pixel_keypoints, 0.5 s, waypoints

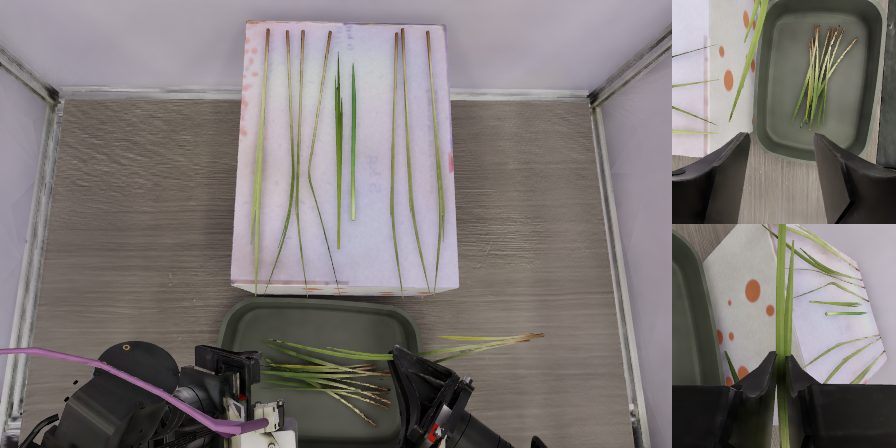R 75 173 554, -79 -53 31, 28 -76 -59, 6. L -91 181 494, 68 2 73, 3 100 -6, 52. Camera 851, 2 -21 -98

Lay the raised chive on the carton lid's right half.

R551804496470716488469712480 L316782509420787507419685507
